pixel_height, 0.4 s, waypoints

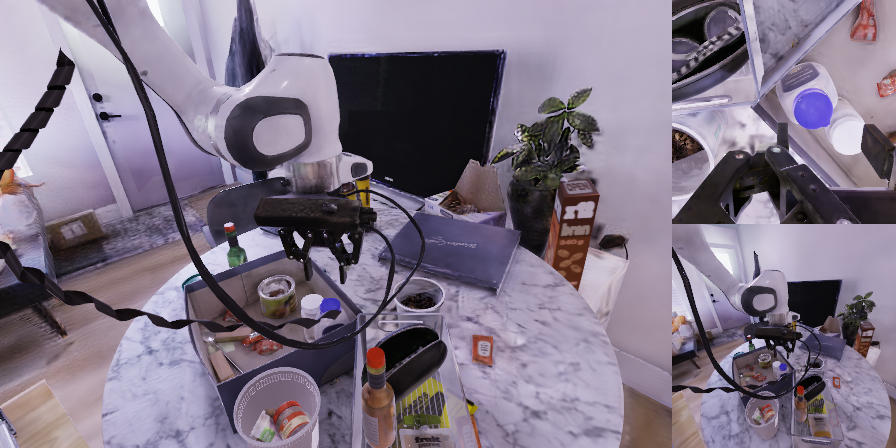R -49 366 511, -1 100 0, -97 -1 25, 58. Camera 568, -4 46 89, 100 9 0

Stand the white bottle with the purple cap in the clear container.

R329304137500527500499
